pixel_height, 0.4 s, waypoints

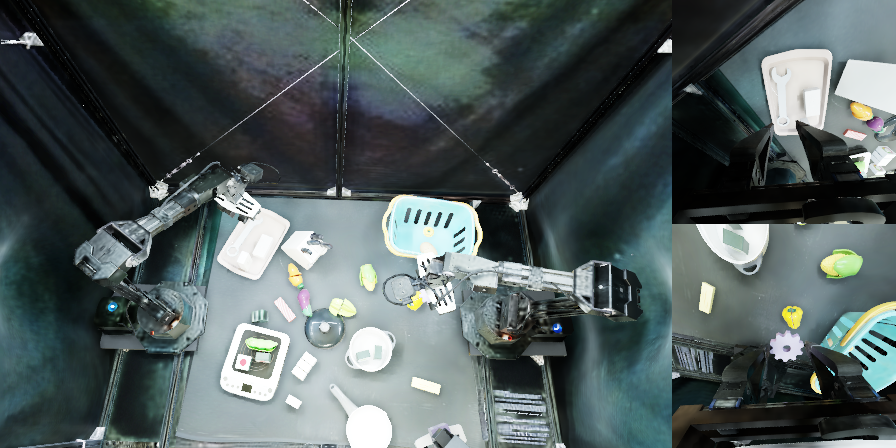R 257 1085 283, -3 100 -3, -27 3 96, 52. L -270 1122 517, 0 100 0, 87 0 -50, 32. Camera 1248, 1 91 41, 100 -1 0

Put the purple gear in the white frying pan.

R407350144501482501459 L239217127500500500499
